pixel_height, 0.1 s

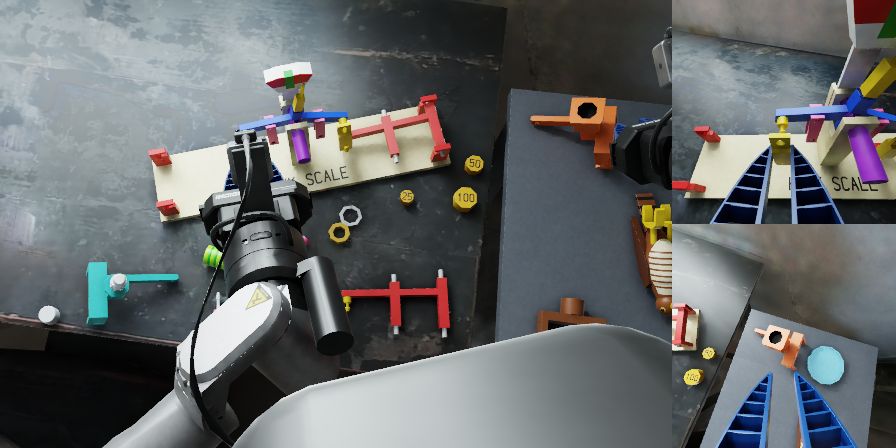R 328 696 315, -3 82 57, 98 -9 19, 22. L -104 783 311, -18 50 85, 98 0 21, 16. Camera 869, 0 96 29, 100 0 0

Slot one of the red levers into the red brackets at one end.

R635131173500500500499 L252161086500500499484
